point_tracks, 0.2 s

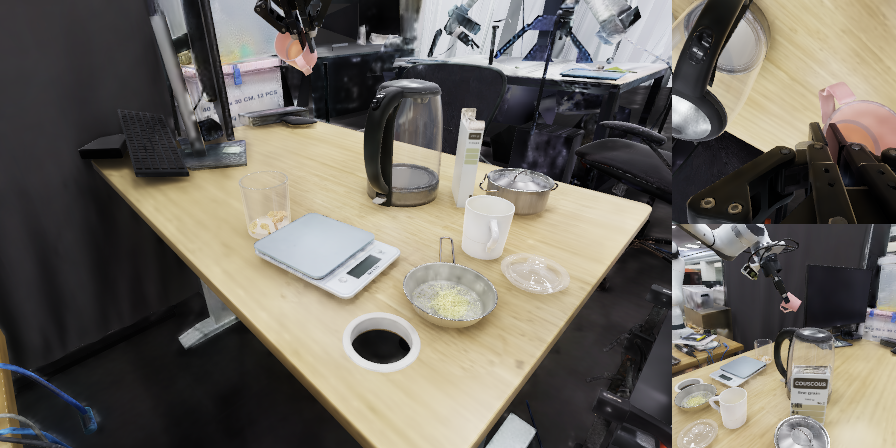R -49 -307 630, 22 55 81, -97 6 23, 9. Camera 344, -3 -87 -49
0: (284.0, -33.3, 0.533)
1: (315.7, 43.1, 0.626)
2: (299.7, 46.0, 0.633)

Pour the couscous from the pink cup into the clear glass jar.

0: (348.2, -62.7, 0.526)
1: (360.2, 30.6, 0.589)
2: (347.8, 31.8, 0.592)
